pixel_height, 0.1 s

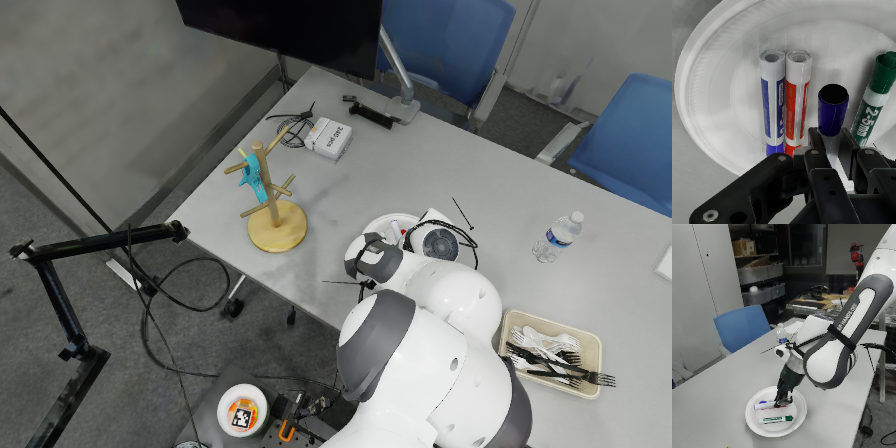R 167 1015 516, -6 89 44, -99 2 -16, 18. Camera 1068, 0 87 50, 100 0 0

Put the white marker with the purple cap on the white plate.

R400253034499503502483
